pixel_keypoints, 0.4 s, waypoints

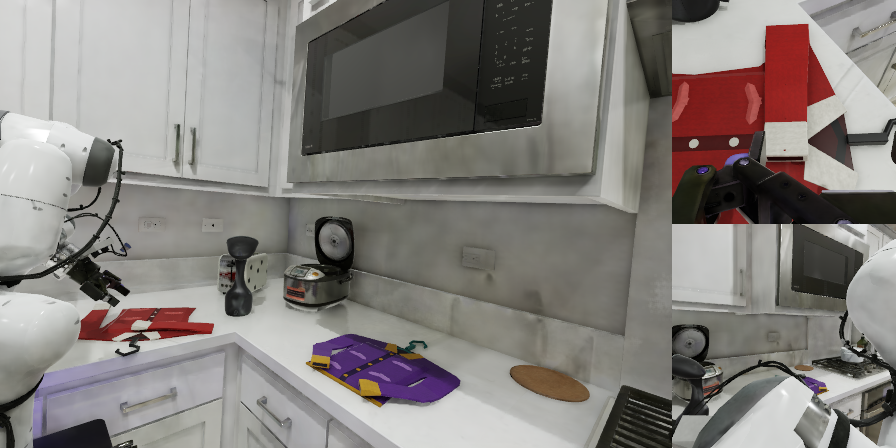R -665 235 1016, 70 66 27, 26 12 -96, 87. Camera 440, 7 -100 -4

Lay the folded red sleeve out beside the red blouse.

R251584504290608514285623521
